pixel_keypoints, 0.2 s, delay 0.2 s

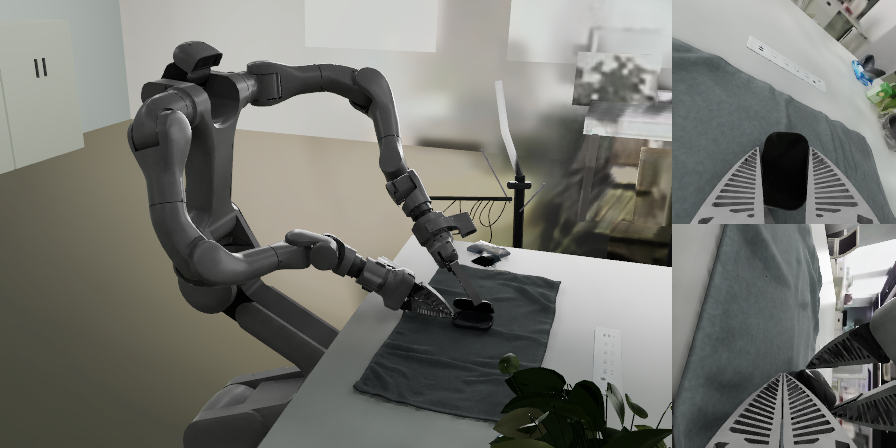R 274 215 1713, 89 45 5, 44 -83 -36, 0. L 334 182 1674, 46 82 -32, -24 -23 -94, 62. Base. Camera 811, 0 -94 -34

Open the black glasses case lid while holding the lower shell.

R569599500611637500615627500 L616551520640601512640619503 B500500500
